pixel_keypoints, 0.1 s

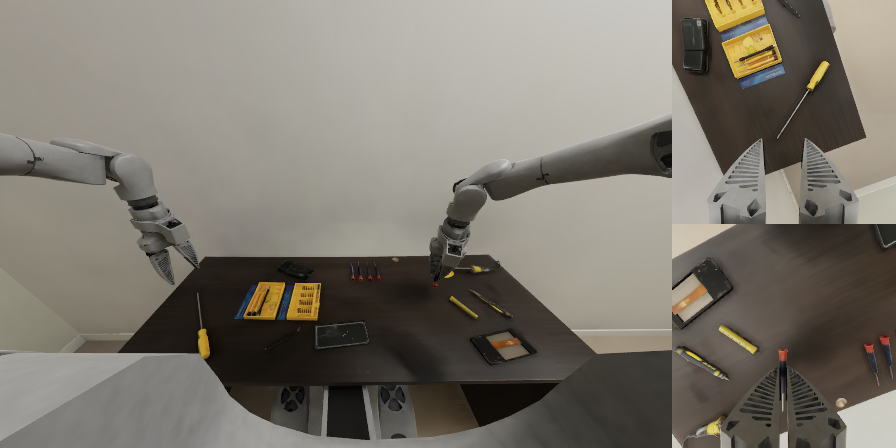R 371 192 694, 5 81 58, -91 -19 35, 9. L -497 158 613, 0 86 50, -35 47 -81, 69. Base. Camera 592, 0 -86 -50

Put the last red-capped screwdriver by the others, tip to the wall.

R590534534585569539580568530 L332528500332589493363558506 B500500500
